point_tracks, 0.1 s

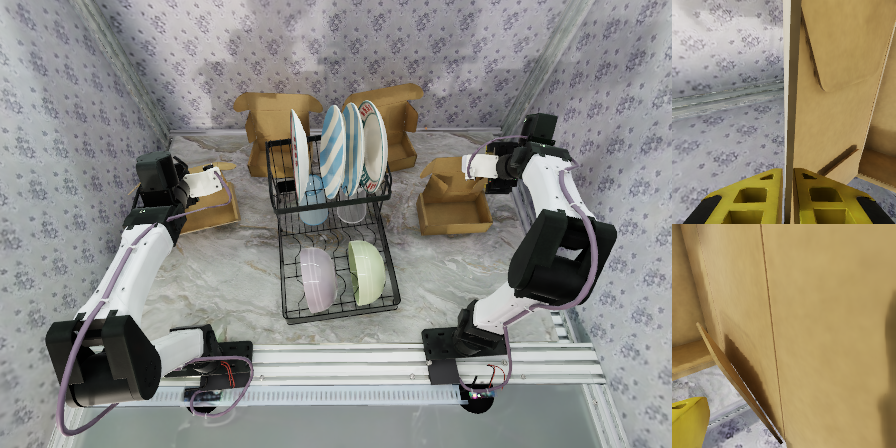R 398 -142 871, -2 -11 99, -1 -99 -11, 71. L -369 -116 794, -27 -47 84, 14 85 51, 2. Camera 852, -1 -50 -86
0: (514.7, 166.2, 0.751)
1: (488.6, 186.9, 0.876)
2: (490.1, 151.2, 0.866)
10: (173.1, 194.9, 0.693)
11: (182.1, 179.1, 0.799)
12: (178.6, 170.7, 0.788)

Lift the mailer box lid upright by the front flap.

0: (514.6, 169.4, 0.742)
1: (488.6, 173.9, 0.871)
2: (493.5, 138.1, 0.832)
10: (162.6, 184.3, 0.654)
11: (176.8, 177.2, 0.767)
12: (173.7, 168.7, 0.760)
